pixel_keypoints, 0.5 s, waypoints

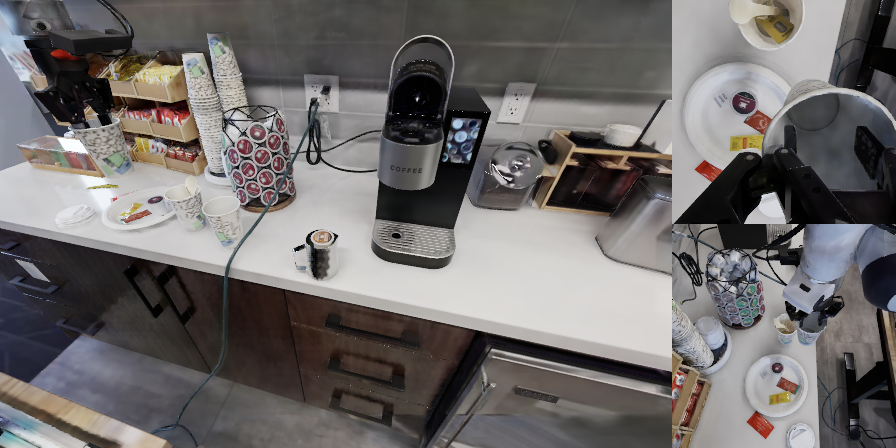R -505 -198 582, 2 80 60, -11 60 -79, 49. Camera 473, -1 -80 -60

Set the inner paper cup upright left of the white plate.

R212277562256360548234374561
